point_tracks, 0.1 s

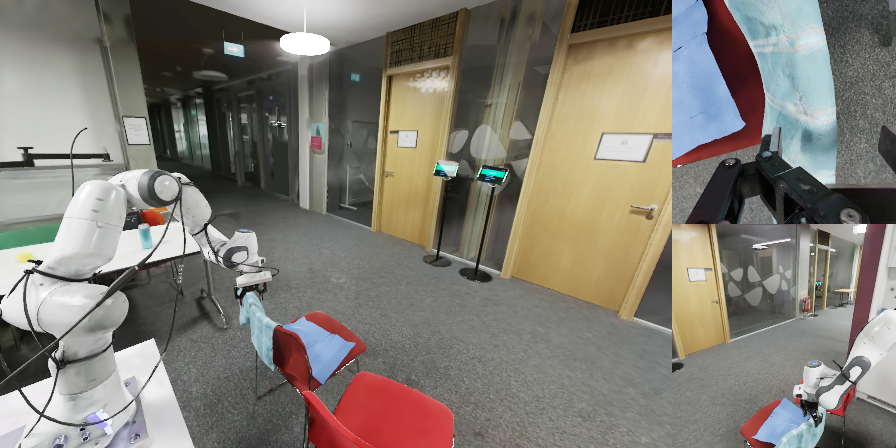R -377 354 1212, -1 96 29, -89 12 -44, 75. Camera 1495, 3 -95 -30
0: (249.7, 279.0, 1.177)
1: (262.5, 300.4, 1.233)
2: (240.7, 305.7, 1.191)

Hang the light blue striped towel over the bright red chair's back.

0: (251.0, 280.8, 1.184)
1: (263.4, 301.9, 1.241)
2: (241.9, 307.1, 1.199)
